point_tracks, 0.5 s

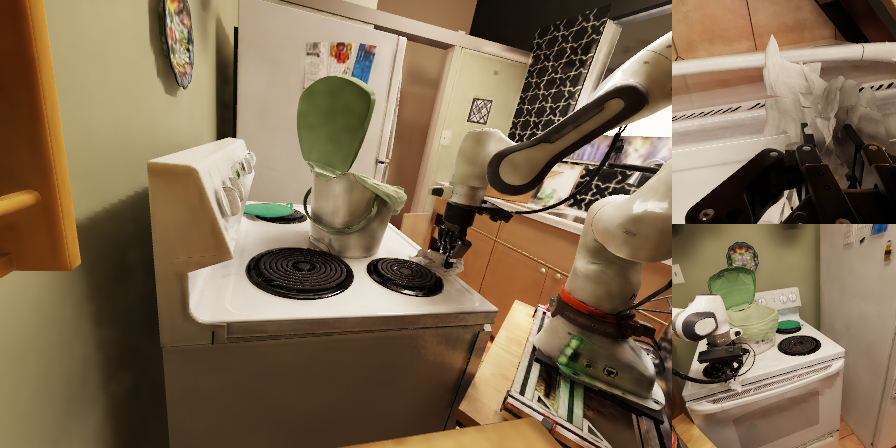R 301 105 744, -13 95 30, 7 31 -95, 24. Camera 305, 13 -94 -30
0: (457.8, 220.8, 0.709)
1: (442.7, 259.0, 0.765)
2: (450.0, 266.2, 0.723)

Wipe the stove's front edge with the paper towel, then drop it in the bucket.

0: (463.8, 193.3, 0.689)
1: (449.7, 236.1, 0.735)
2: (453.1, 238.8, 0.716)
